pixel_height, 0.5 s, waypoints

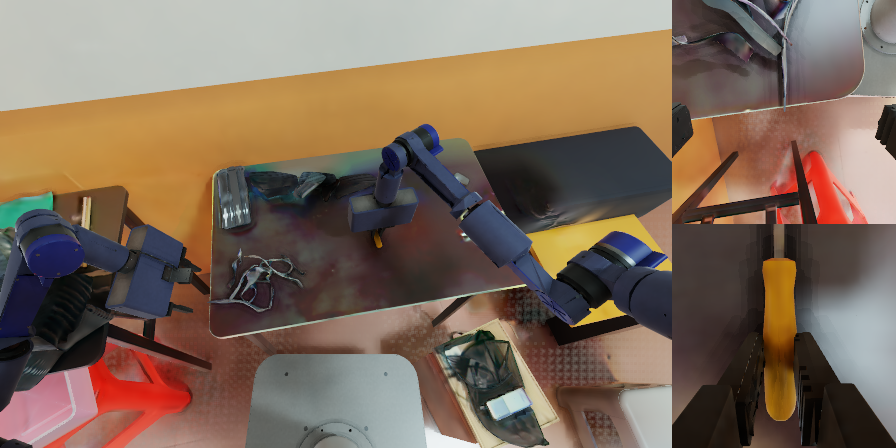R 104 728 391, 0 100 -1, 98 1 20, 12. L -305 648 214, 34 94 1, 2 0 -100, 81. Base. Head 0 60. Camera 751, 0 87 50, 100 0 0

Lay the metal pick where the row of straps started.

R376233019500499500488 L190289104499500500501 B500500500 E500499
